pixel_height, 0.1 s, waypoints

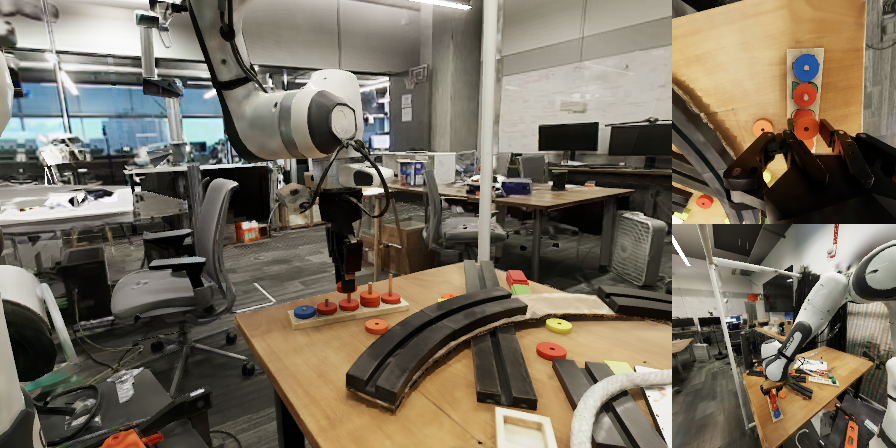R 7 242 643, 1 100 0, -28 1 96, 36. Camera 305, -1 21 98, 100 3 0

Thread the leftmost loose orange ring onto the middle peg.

R346281062500501501464
